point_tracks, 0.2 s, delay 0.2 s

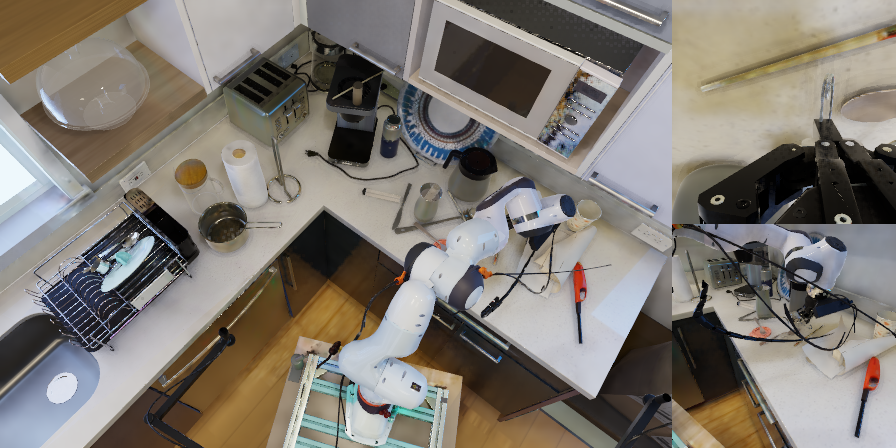R 592 4 1655, -27 17 95, -71 63 -31, 2. Camera 1502, 0 -49 -87
0: (519.2, 219.1, 1.541)
1: (499.5, 223.2, 1.658)
2: (496.0, 227.0, 1.652)

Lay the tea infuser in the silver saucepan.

0: (499.5, 221.7, 1.438)
1: (480.2, 227.7, 1.555)
2: (477.0, 231.6, 1.548)
